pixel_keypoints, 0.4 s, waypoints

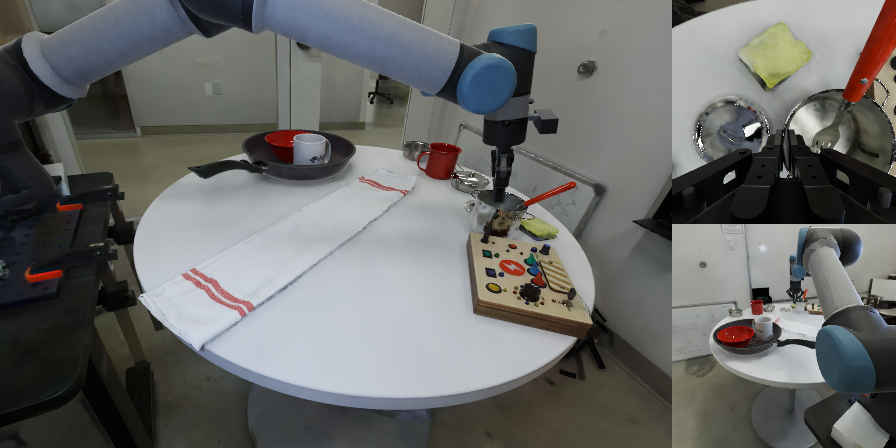R 337 -63 705, 13 88 45, -34 46 -82, 4. Camera 361, 6 -86 -51

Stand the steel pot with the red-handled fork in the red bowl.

R655309494650398491650402498
